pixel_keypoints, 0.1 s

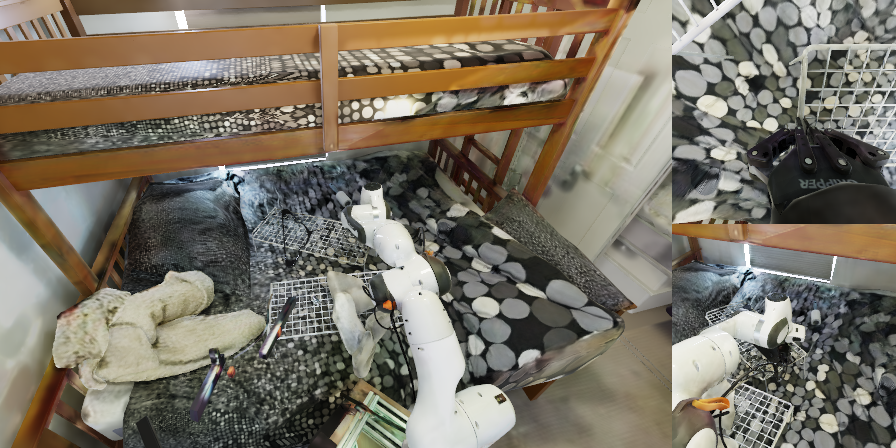R 153 95 1443, 5 70 72, -94 -21 27, 7. Camera 1192, -2 -75 -66

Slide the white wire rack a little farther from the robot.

R532508493532536493530535491
